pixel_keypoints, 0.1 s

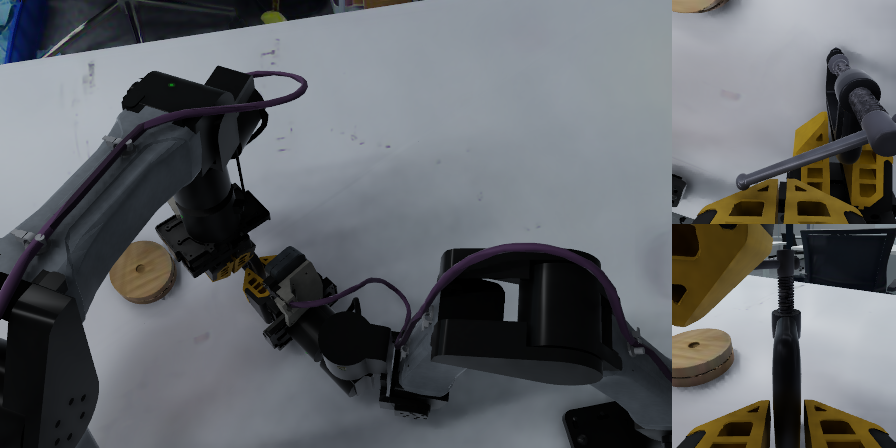R -95 57 809, -69 -62 39, 73 -62 30, 13. L -124 46 745, 3 58 81, 78 -52 34, 0. Camera 806, 0 -44 -90

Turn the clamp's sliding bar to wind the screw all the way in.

R491670506418586510430570505 L349440520380528519366543518
